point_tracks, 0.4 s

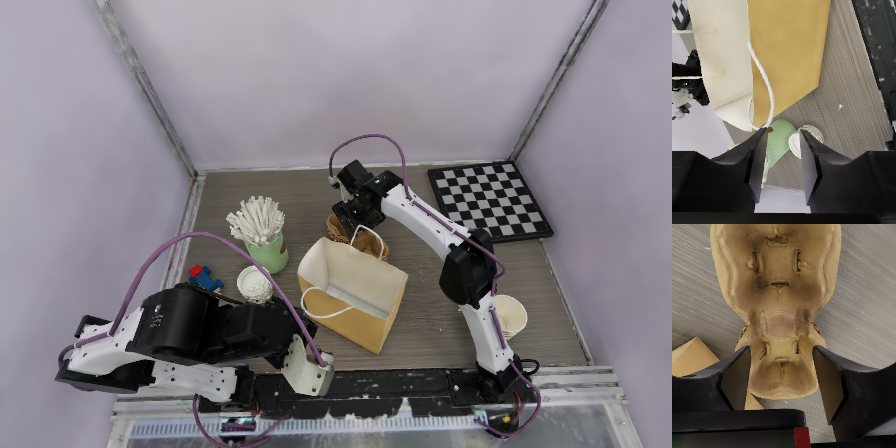R 67 18 977, -18 26 95, 83 -48 29, 60. L -69 174 616, 59 19 79, -36 93 4, 32. Camera 940, -3 -56 -83
0: (371.7, 218.9, 0.863)
1: (348.1, 237.3, 0.965)
2: (371.1, 223.6, 0.988)
10: (242.9, 324.9, 0.522)
11: (291.8, 335.7, 0.617)
12: (302.2, 308.8, 0.615)

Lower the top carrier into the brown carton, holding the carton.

0: (368.3, 221.6, 0.890)
1: (345.0, 238.6, 0.993)
2: (367.6, 225.2, 1.016)
10: (258.9, 316.3, 0.539)
11: (302.5, 328.0, 0.636)
12: (313.5, 303.1, 0.633)
